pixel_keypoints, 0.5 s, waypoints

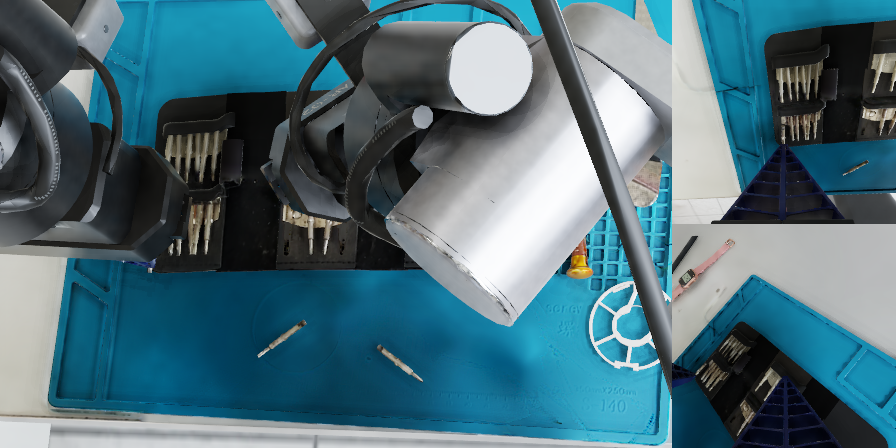R -2 -60 936, -35 -17 92, 81 -56 20, 0. L -108 16 951, 31 24 92, 94 4 -33, 1. Camera 869, -30 -25 -92

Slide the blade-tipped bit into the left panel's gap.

R582382502484357502513329502 L218439506329525507302522505
